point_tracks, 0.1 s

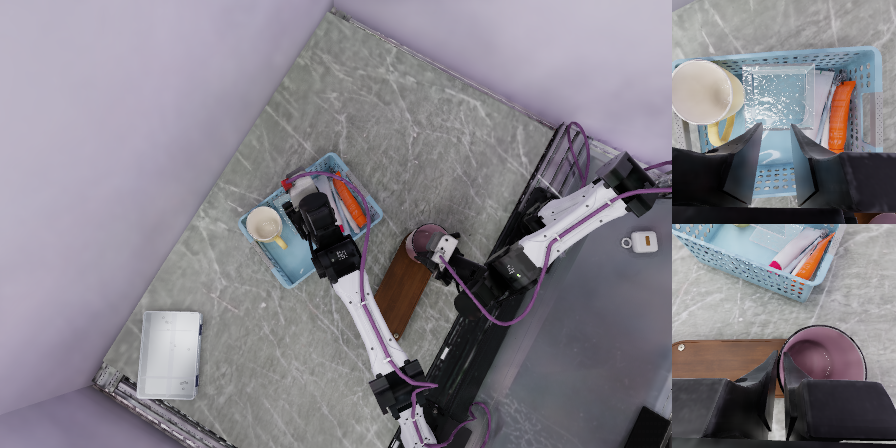R 190 73 1100, -78 -35 53, 49 -86 15, 7. L -68 -27 1107, -39 -47 79, 84 -54 9, 33. Camera 1233, 1 -17 -99
0: (468.7, 278.1, 1.037)
1: (417.2, 261.7, 1.098)
2: (422.7, 251.3, 1.102)
10: (325.6, 238.1, 1.012)
11: (315.8, 205.8, 1.109)
12: (296.1, 218.2, 1.104)

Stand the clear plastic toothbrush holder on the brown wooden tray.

0: (468.7, 278.1, 1.036)
1: (417.8, 260.4, 1.098)
2: (421.9, 252.7, 1.101)
10: (326.8, 238.8, 1.016)
11: (316.9, 207.5, 1.114)
12: (297.8, 219.6, 1.109)
